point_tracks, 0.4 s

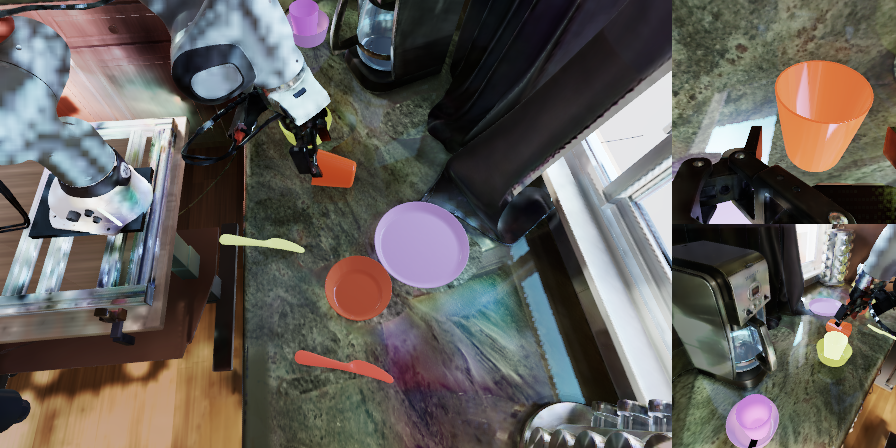R -27 -133 738, 29 49 82, 17 -87 46, 88. Camera 676, 0 -45 -89
0: (300.8, 114.9, 0.639)
1: (317.5, 180.2, 0.713)
2: (327.4, 137.9, 0.763)

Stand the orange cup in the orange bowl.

0: (305.9, 128.1, 0.672)
1: (321.7, 188.9, 0.747)
2: (331.1, 147.5, 0.795)
